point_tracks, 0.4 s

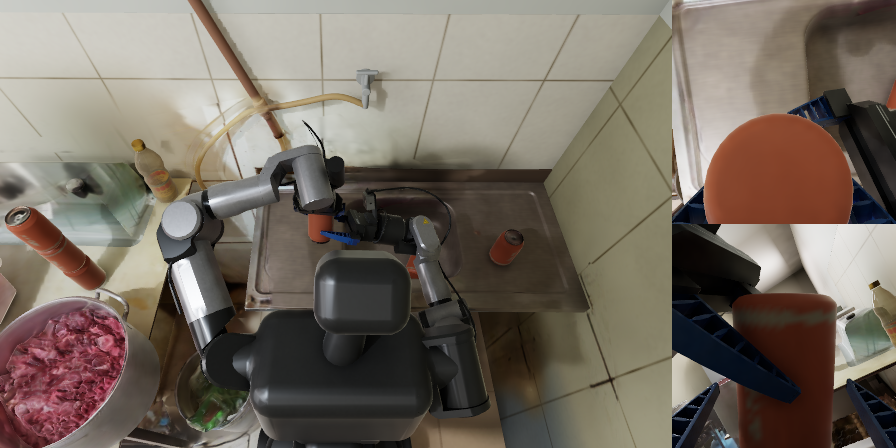R -38 0 1063, -96 -11 -26, -19 -46 87, 100. L -40 -27 1055, 3 22 97, 100 7 -5, 69. Camera 1264, 0 -55 -84
0: (363.4, 228.7, 1.095)
1: (325.8, 234.8, 1.011)
2: (318.9, 214.4, 1.116)
10: (318.0, 201.9, 0.939)
11: (337.5, 215.4, 1.053)
12: (305.0, 213.0, 1.057)

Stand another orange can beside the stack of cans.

0: (363.6, 228.6, 1.096)
1: (325.9, 234.7, 1.013)
2: (319.2, 214.3, 1.117)
10: (305.5, 192.7, 0.921)
11: (323.3, 207.1, 1.037)
12: (297.1, 205.2, 1.040)
